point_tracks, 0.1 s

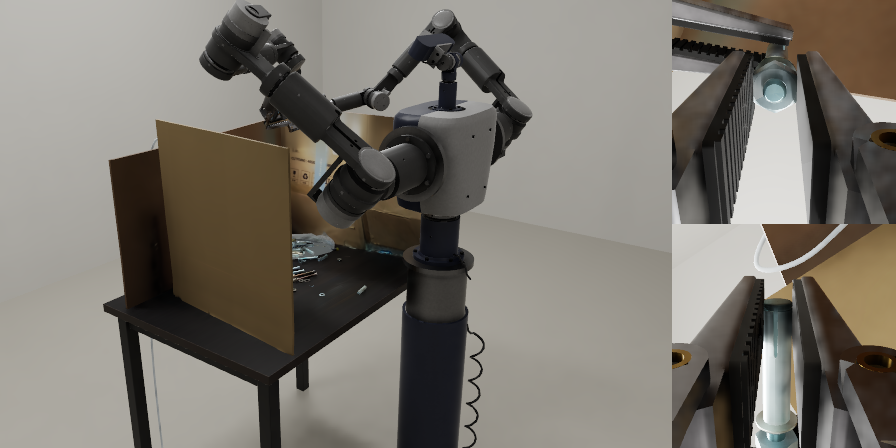R -200 -302 1968, -91 31 -27, 35 93 -12, 10. L -190 -314 1901, -27 23 94, -82 46 -35, 15. Camera 870, 0 -94 -34
0: (306.6, 113.8, 2.000)
1: (268.2, 119.6, 1.970)
2: (271.5, 128.7, 1.966)
10: (278.5, 99.9, 1.789)
11: (265.7, 119.1, 1.895)
12: (275.9, 114.2, 1.907)

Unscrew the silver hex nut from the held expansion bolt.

0: (306.6, 113.9, 2.000)
1: (268.8, 121.2, 1.969)
2: (271.0, 127.2, 1.967)
10: (278.3, 100.0, 1.788)
11: (267.9, 120.3, 1.896)
12: (273.7, 113.0, 1.906)
